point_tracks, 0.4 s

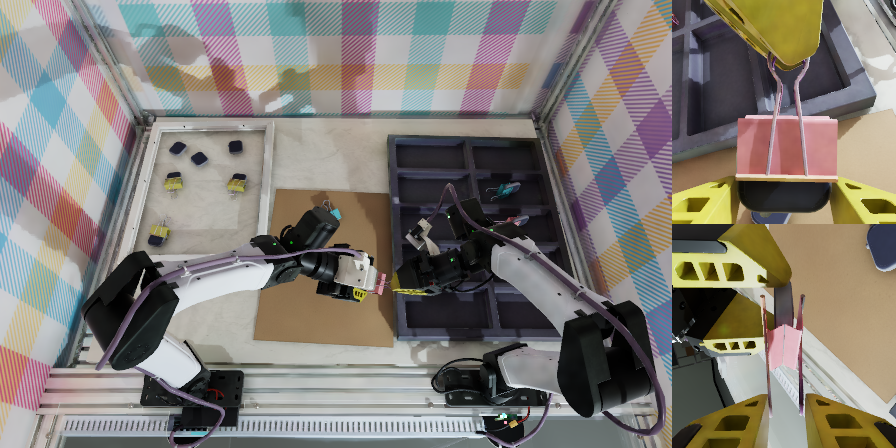R 122 123 868, -82 40 41, 54 30 79, 16. L 58 115 903, 77 32 56, -22 94 -25, 45. Camera 960, -1 -51 -86
0: (455.2, 264.5, 0.819)
1: (394.3, 284.8, 0.854)
2: (402.1, 288.1, 0.883)
10: (317.9, 264.2, 0.836)
11: (361.0, 295.7, 0.895)
12: (367.3, 264.8, 0.911)

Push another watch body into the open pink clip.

0: (455.2, 264.5, 0.819)
1: (396.1, 285.6, 0.860)
2: (400.4, 287.4, 0.876)
10: (318.3, 263.4, 0.835)
11: (362.1, 291.7, 0.896)
12: (367.2, 266.5, 0.909)
